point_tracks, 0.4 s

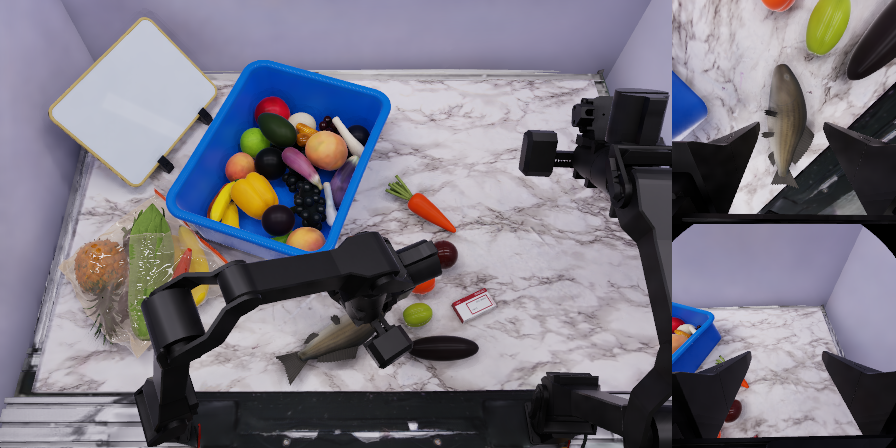R 355 -120 837, 3 -36 93, 100 4 -2, 86. L 39 164 924, -3 46 89, 55 75 -37, 74. Camera 948, 0 -49 -87
0: (605.1, 165.5, 0.725)
1: (536.2, 143.2, 0.837)
2: (606.8, 145.9, 0.836)
10: (364.8, 297.5, 0.817)
11: (375.4, 345.6, 0.906)
12: (343.7, 299.7, 0.941)

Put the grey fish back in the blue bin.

0: (605.1, 165.5, 0.725)
1: (536.2, 143.2, 0.837)
2: (606.9, 145.8, 0.836)
10: (370.8, 306.1, 0.828)
11: (377.1, 347.1, 0.926)
12: (345.5, 300.0, 0.952)
